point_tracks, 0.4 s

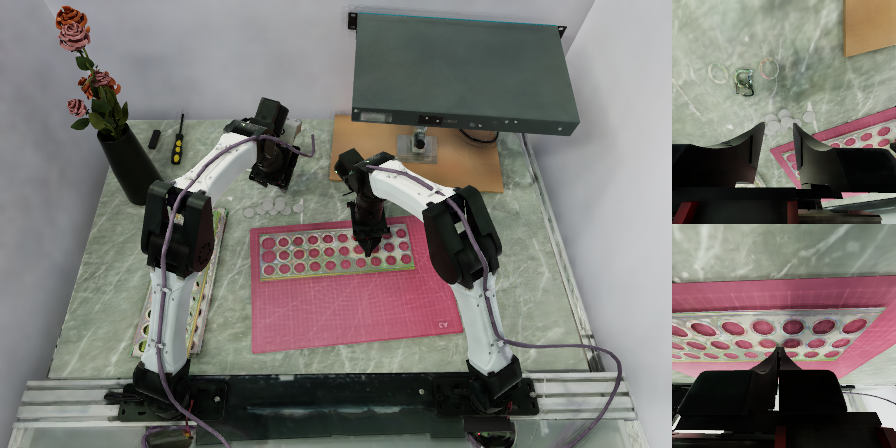R 74 58 1057, 0 53 85, 100 -8 5, 0. L -144 -97 1094, 12 12 99, 95 29 -15, 44. Camera 949, 1 -52 -85
0: (371.4, 221.7, 0.955)
1: (363.6, 249.5, 1.056)
2: (372.1, 248.8, 1.057)
10: (262.1, 172.2, 0.976)
11: (288.4, 187.4, 1.089)
12: (263.7, 180.1, 1.099)

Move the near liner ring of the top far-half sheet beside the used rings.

0: (371.3, 223.3, 0.956)
1: (363.6, 251.2, 1.057)
2: (372.1, 250.5, 1.058)
10: (261.9, 191.7, 0.942)
11: (285.6, 215.7, 1.051)
12: (259.7, 208.1, 1.061)
